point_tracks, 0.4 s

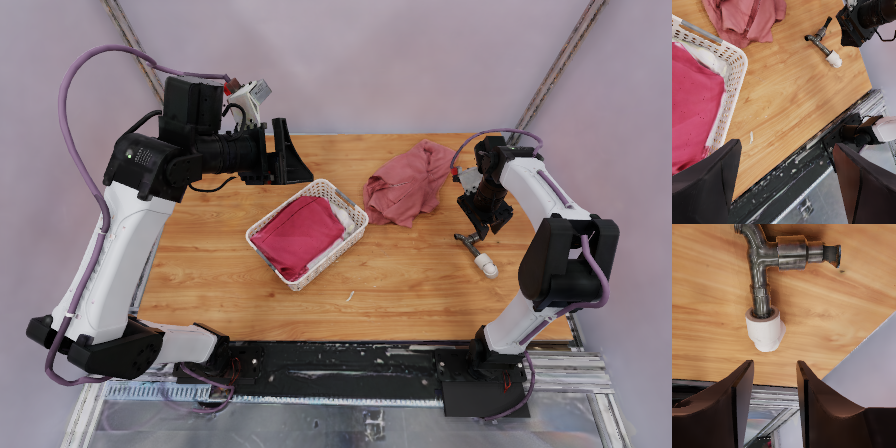R 380 18 836, 16 46 88, 90 -43 7, 33. L -77 -91 595, 69 -16 71, 72 8 -69, 70. Camera 855, -2 -51 -86
0: (499.8, 207.3, 0.730)
1: (477.4, 235.6, 0.834)
2: (495.6, 226.4, 0.837)
10: (232.5, 177.3, 0.510)
11: (310.0, 172.5, 0.564)
12: (278.1, 173.9, 0.625)

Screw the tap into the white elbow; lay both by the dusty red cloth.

0: (505.5, 206.1, 0.698)
1: (482.7, 236.3, 0.801)
2: (502.0, 226.6, 0.804)
10: (232.6, 177.3, 0.510)
11: (310.1, 172.4, 0.564)
12: (278.1, 173.9, 0.626)
